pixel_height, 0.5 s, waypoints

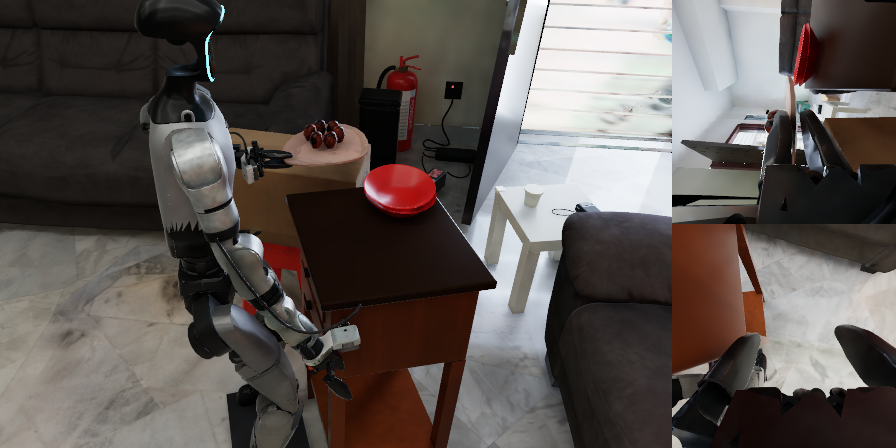R 16 929 708, 57 82 -8, 13 -19 -97, 78. L -117 681 1179, 100 -4 -9, 3 100 -3, 11. Camera 1509, 0 60 80, 100 0 0

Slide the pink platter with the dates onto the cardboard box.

R344380580 L284163771502449504489
